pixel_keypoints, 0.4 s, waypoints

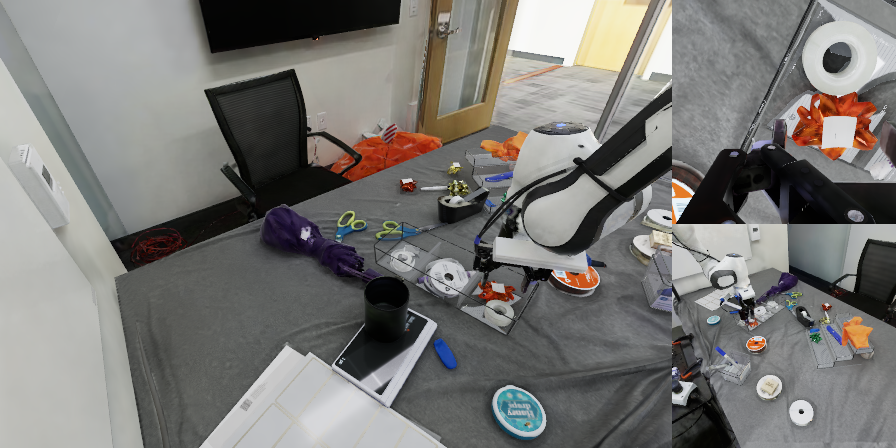R 350 127 719, 5 79 61, -95 -14 27, 72. Camera 600, -5 -79 -61

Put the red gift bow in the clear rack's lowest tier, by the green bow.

R678537523689605521640592520
